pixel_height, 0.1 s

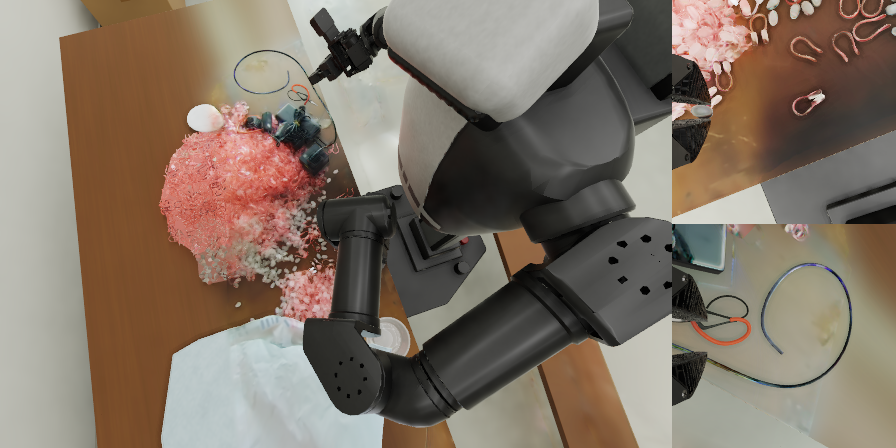R -73 831 753, -51 77 40, 62 0 79, 25. L 72 850 122, -2 99 -11, 99 1 -12, 10. Camera 943, 0 96 28, 100 0 0

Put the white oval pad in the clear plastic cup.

R314076113500499500501 L374293100493508501490
